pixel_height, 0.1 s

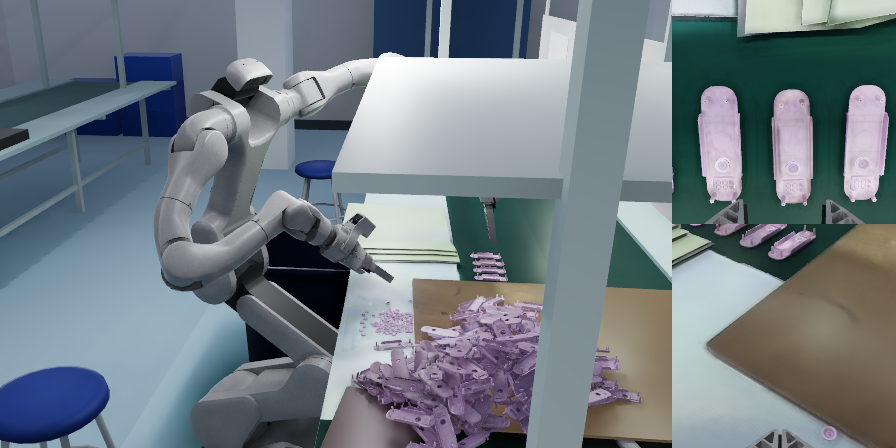R 140 742 1612, 66 64 39, 51 0 -86, 0. L 474 722 1881, 20 98 -2, 12 0 99, 38. Base. Camera 809, 0 34 94, 100 0 0

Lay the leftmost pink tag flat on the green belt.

R389278067500500500500 L491235085500500500501 B500500500
